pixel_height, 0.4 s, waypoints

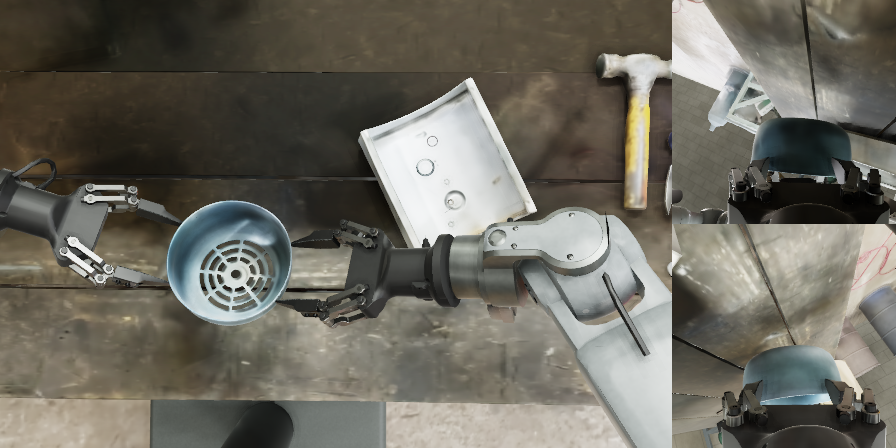R -75 665 -26, -90 44 -2, -18 -41 -89, 72. L -211 663 -3, 90 31 -29, 15 41 90, 72. Camera 804, -4 100 4, 100 4 0

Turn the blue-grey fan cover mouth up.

R289273102531493475499 L185255100538509524499
